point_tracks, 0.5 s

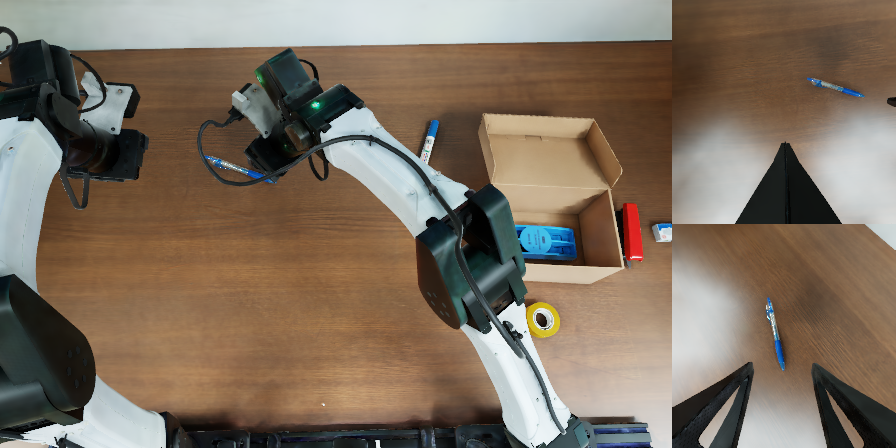R -117 -121 789, -50 7 86, 57 -73 38, 61. L -308 -91 704, 3 4 100, 100 8 -3, 0. Camera 791, 1 -35 -94
0: (296.8, 135.4, 0.686)
1: (250.9, 168.3, 0.774)
2: (281.1, 135.9, 0.805)
10: (85.2, 146.5, 0.584)
11: (136.7, 163.5, 0.703)
12: (123.5, 162.5, 0.704)

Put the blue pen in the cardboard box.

0: (269.2, 150.3, 0.756)
1: (231.3, 184.6, 0.842)
2: (250.1, 147.7, 0.870)
10: (85.2, 146.7, 0.584)
11: (136.7, 163.5, 0.703)
12: (123.5, 162.5, 0.704)
